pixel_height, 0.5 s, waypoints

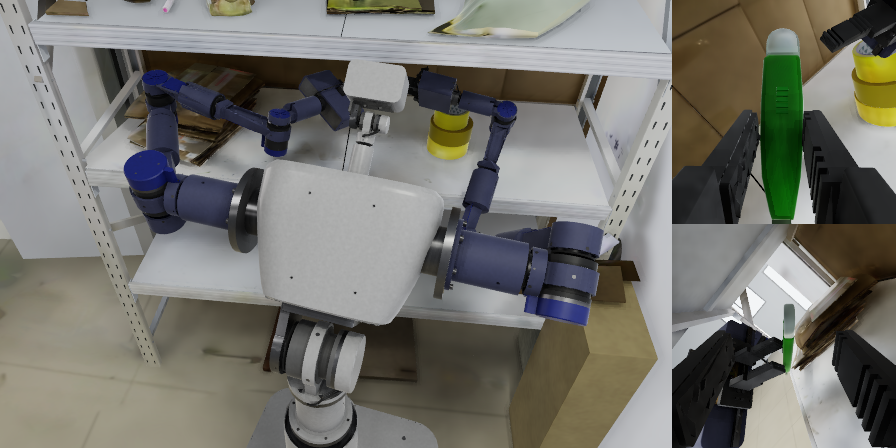R 156 743 1317, -94 -9 34, 16 76 63, 43. L 58 758 1302, 65 20 73, 62 43 -66, 19. Base. Camera 981, 0 69 73, 100 0 0

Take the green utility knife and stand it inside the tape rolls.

R392081239500500500501 L359091222500500500481 B500500500
